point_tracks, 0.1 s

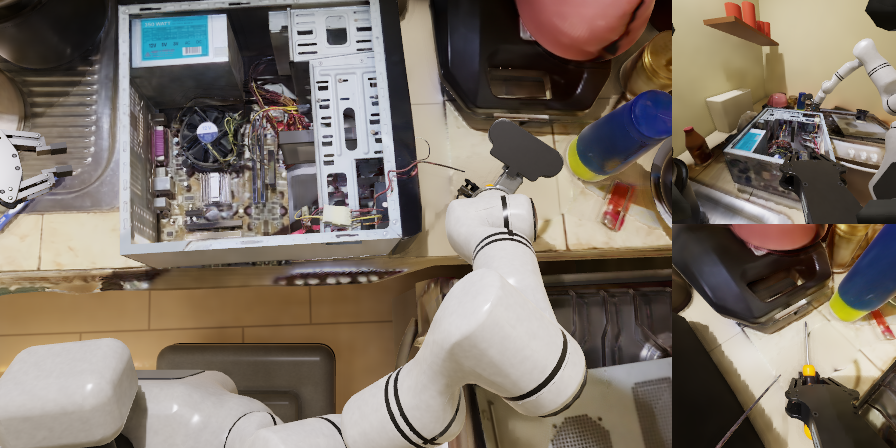R 237 -40 936, 20 -12 97, 83 56 -10, 25. L -318 -73 675, 85 -20 48, 31 94 -17, 23. Camera 928, 1 -18 -98
0: (489.4, 204.9, 0.820)
1: (473.2, 190.8, 0.939)
2: (497.1, 206.3, 0.934)
10: (-65.5, 176.8, 0.617)
11: (62.8, 177.8, 0.671)
12: (54.0, 142.9, 0.679)

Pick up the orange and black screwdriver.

0: (489.1, 205.2, 0.823)
1: (479.6, 195.6, 0.940)
2: (490.3, 202.5, 0.938)
10: (-65.4, 176.7, 0.617)
11: (62.9, 177.9, 0.672)
12: (54.1, 142.9, 0.679)
